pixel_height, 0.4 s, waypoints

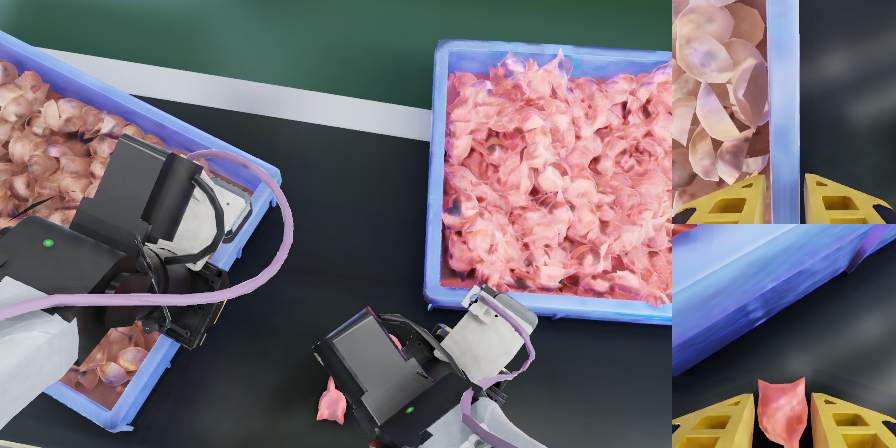R 130 787 185, 42 73 53, 78 0 -62, 24. L -125 714 229, 20 94 27, 87 -4 -49, 14. Camera 800, 0 93 38, 100 0 0

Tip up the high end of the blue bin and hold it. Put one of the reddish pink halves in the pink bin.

R467359074497500502496 L187275108496500495486
